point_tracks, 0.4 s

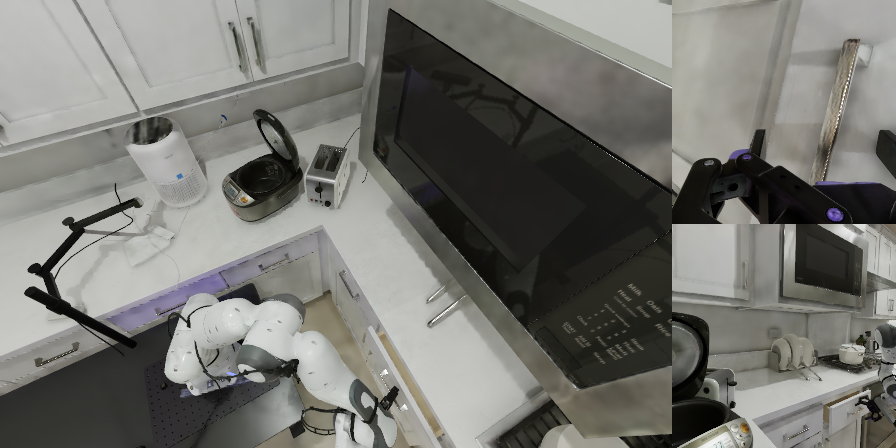R 199 631 1143, 52 -11 85, 41 -84 -36, 87. Camera 1136, -1 -59 -81
0: (377.0, 416.9, 1.042)
1: (383.5, 405.3, 1.163)
2: (397.4, 386.7, 1.124)

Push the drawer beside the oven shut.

0: (389.6, 411.3, 1.054)
1: (395.5, 400.5, 1.174)
2: (409.9, 382.4, 1.134)
